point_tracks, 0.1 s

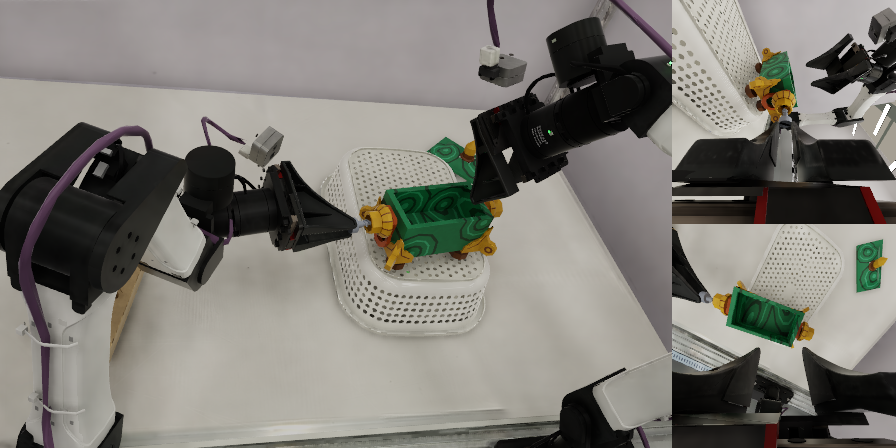R 204 -53 786, -51 19 84, 76 -36 55, 67. L 9 -1 794, 92 -14 37, 26 -48 -84, 20. Camera 731, 19 -68 -71
0: (570.0, 156.6, 0.686)
1: (471.6, 194.1, 0.762)
2: (513.0, 172.8, 0.810)
10: (254.5, 236.6, 0.751)
11: (347.1, 215.4, 0.777)
12: (338.9, 230.0, 0.811)

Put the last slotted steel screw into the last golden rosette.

0: (569.9, 156.6, 0.686)
1: (471.8, 194.1, 0.762)
2: (512.8, 172.9, 0.810)
10: (260.9, 234.3, 0.754)
11: (350.7, 217.6, 0.790)
12: (346.4, 224.8, 0.807)
